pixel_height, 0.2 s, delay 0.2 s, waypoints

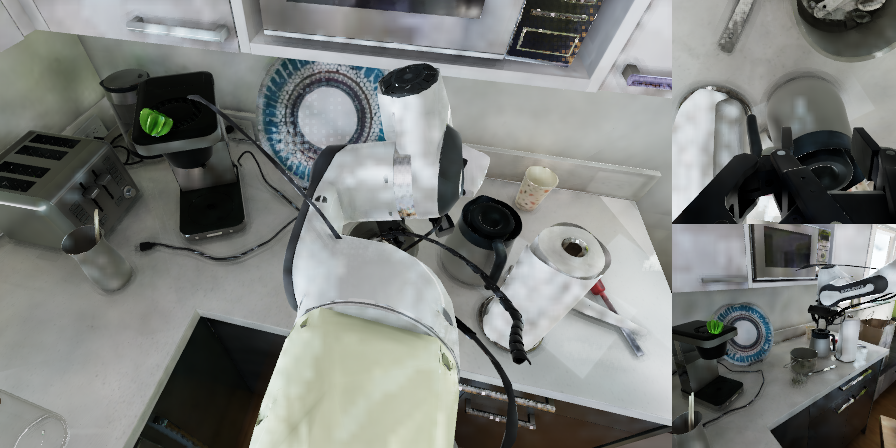R 191 533 451, 31 93 17, -23 -10 97, 48. Camera 798, 0 77 64, 100 0 0

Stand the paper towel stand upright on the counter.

R492209327495545483499
